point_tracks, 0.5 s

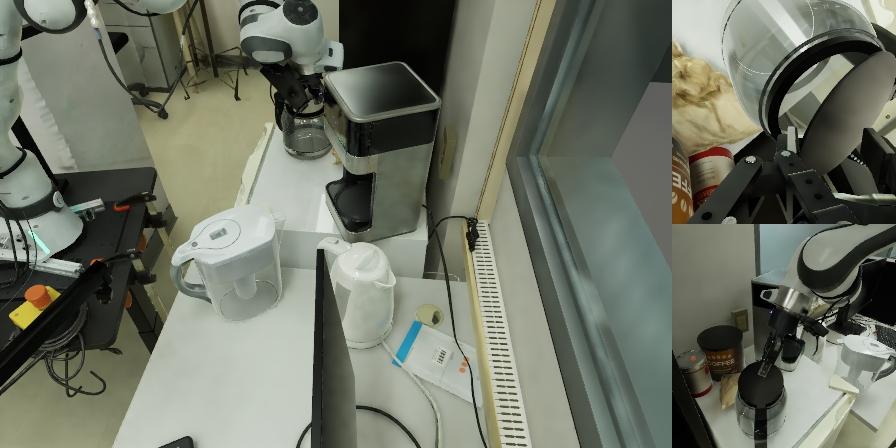R -69 -356 1253, 0 22 98, -68 -71 16, 51. Camera 967, 0 -70 -71
0: (308.2, 69.8, 1.135)
1: (319.5, 102.5, 1.247)
2: (302.1, 85.3, 1.258)

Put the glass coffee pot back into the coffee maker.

0: (313.1, 74.6, 1.121)
1: (324.7, 107.2, 1.232)
2: (307.1, 90.0, 1.244)
